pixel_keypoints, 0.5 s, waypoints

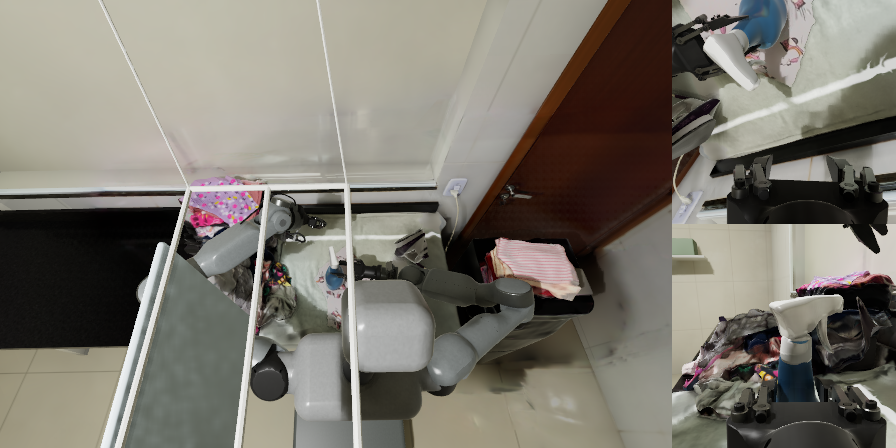R -8 178 1298, -97 -8 24, 19 -84 50, 45. L -65 -10 1223, 41 7 91, -86 -32 41, 63. Camera 1351, -1 -52 -86

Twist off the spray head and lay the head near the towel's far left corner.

R526552493497544513499537493 L467492500475492498491500502
